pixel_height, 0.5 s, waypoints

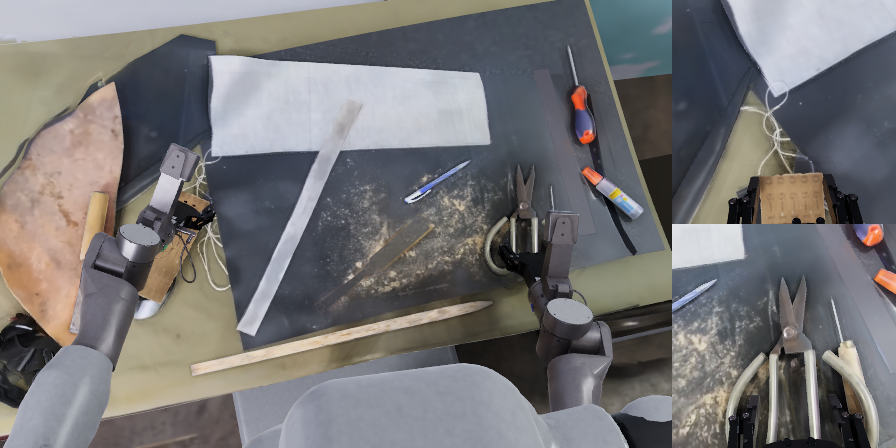R 336 1273 251, -1 76 65, 99 7 -7, 63. L -255 1252 328, 18 83 52, 91 5 -40, 60. Camera 1301, 0 97 22, 100 0 0

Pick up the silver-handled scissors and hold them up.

R524243022500500500469 L193204038500500500511
